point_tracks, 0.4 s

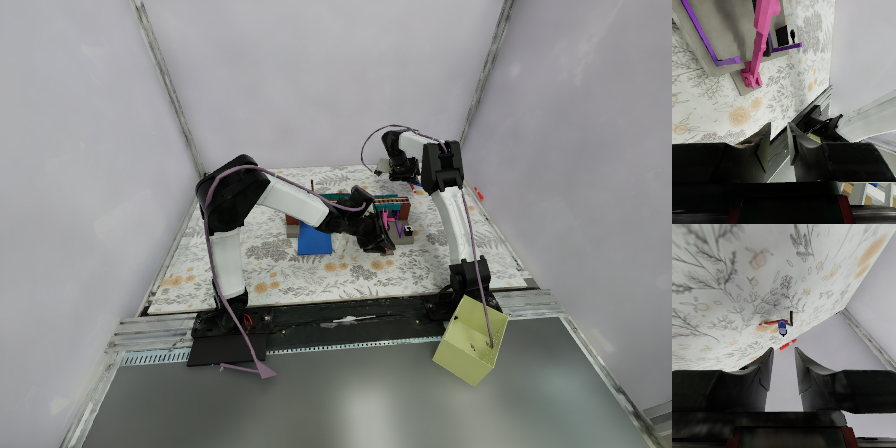R 320 -183 1132, 42 37 83, 20 -93 32, 33. L 151 66 833, 71 24 66, 69 -42 -59, 28. Camera 707, 0 -73 -69
0: (409.9, 161.7, 1.032)
1: (415.3, 184.2, 1.123)
2: (416.7, 172.6, 1.140)
10: (360.5, 238.1, 0.754)
11: (393.8, 243.4, 0.819)
12: (380.8, 249.5, 0.848)

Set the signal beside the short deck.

0: (410.6, 165.2, 1.050)
1: (415.6, 187.3, 1.141)
2: (417.1, 175.7, 1.158)
10: (360.5, 238.1, 0.754)
11: (394.0, 243.3, 0.819)
12: (380.7, 249.5, 0.848)
